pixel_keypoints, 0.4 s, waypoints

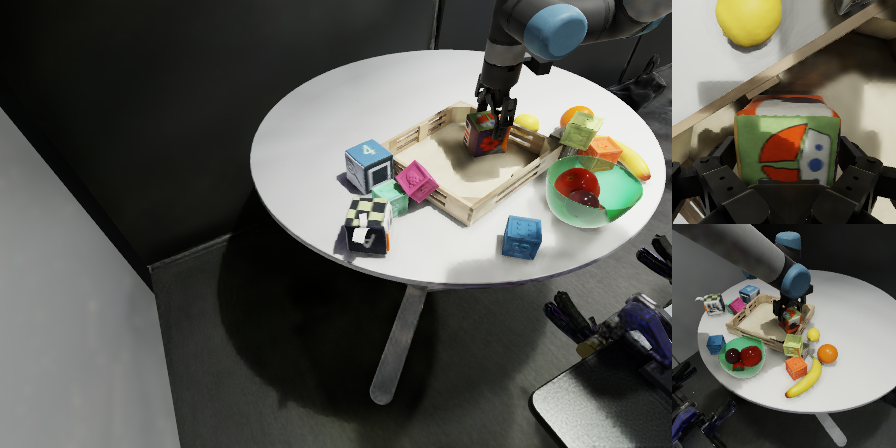R 353 -227 860, 10 69 72, 12 71 -69, 85. Camera 561, -10 -69 -72

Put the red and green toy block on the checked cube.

R663281501646344487658367514
